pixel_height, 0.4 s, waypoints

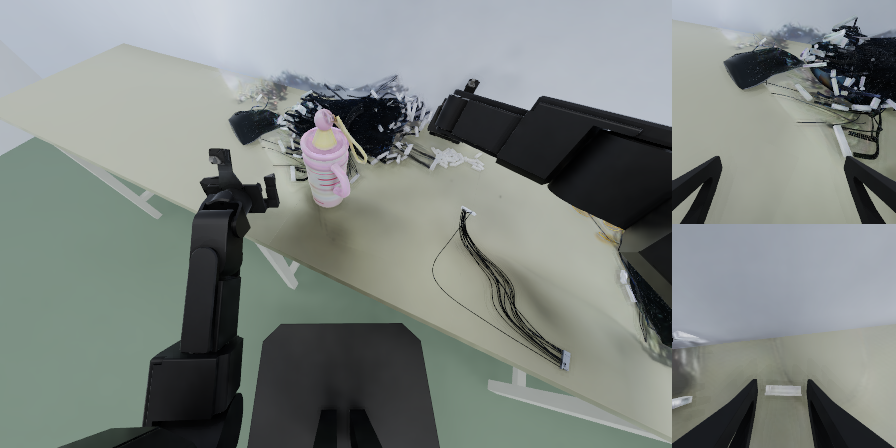R 335 416 559, 36 74 57, 85 0 -53, 40. L -196 375 339, 1 33 94, 100 -3 0, 99. Base. Camera 437, 0 86 50, 100 0 0

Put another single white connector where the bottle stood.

R449130034498496502489
